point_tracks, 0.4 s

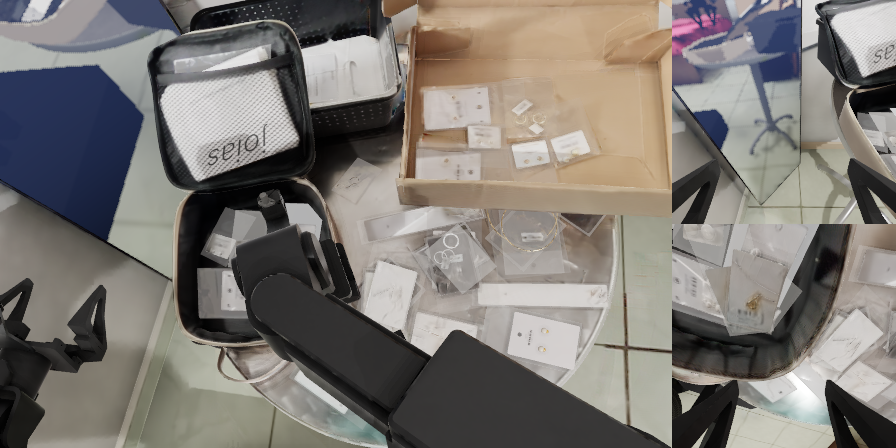R -29 87 654, 14 30 94, 94 -34 -3, 69. L -346 86 690, 15 -77 62, 99 7 -15, 99. Camera 750, -13 -30 -95
0: (290.0, 275.8, 0.541)
1: (277.1, 309.3, 0.655)
2: (346.2, 284.3, 0.653)
10: (13.5, 381.8, 0.615)
11: (105.8, 296.0, 0.681)
12: (19.8, 287.8, 0.699)

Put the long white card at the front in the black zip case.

0: (334.2, 312.8, 0.529)
1: (315.9, 348.2, 0.640)
2: (379.9, 307.2, 0.645)
